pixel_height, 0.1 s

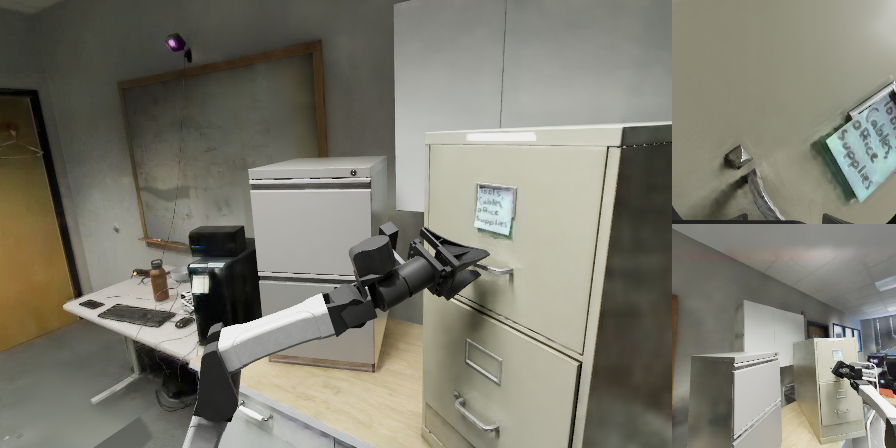R 246 245 648, 87 -26 42, 1 -83 -55, 59. Camera 779, -1 23 97, 100 5 0

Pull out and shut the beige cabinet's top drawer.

R478266533500500500458
